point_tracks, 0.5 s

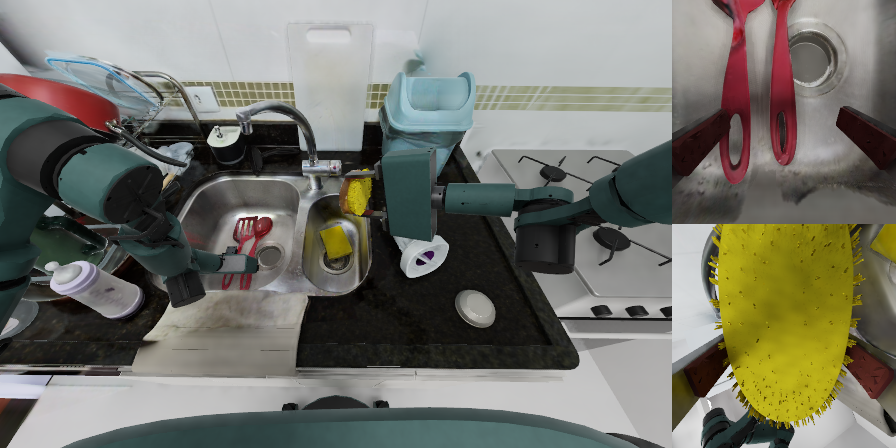R 40 -57 448, -83 -10 55, 22 85 49, 71. L -292 136 702, 4 26 96, 100 -3 -3, 86. Base. Head 0 52. Camera 512, 0 -62 -78
0: (419.5, 197.1, 0.382)
1: (352.2, 172.7, 0.426)
2: (360.4, 215.0, 0.470)
10: (220.4, 264.7, 0.586)
11: (258.0, 267.7, 0.700)
12: (224.1, 268.6, 0.704)
base: (0.000, 0.000, 0.000)
head: (0.000, 0.901)

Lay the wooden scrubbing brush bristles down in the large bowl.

0: (413.2, 208.6, 0.337)
1: (335.1, 188.6, 0.362)
2: (336.5, 218.2, 0.383)
10: (220.5, 264.6, 0.587)
11: (257.9, 267.7, 0.701)
12: (224.3, 268.5, 0.704)
head: (0.000, 0.902)
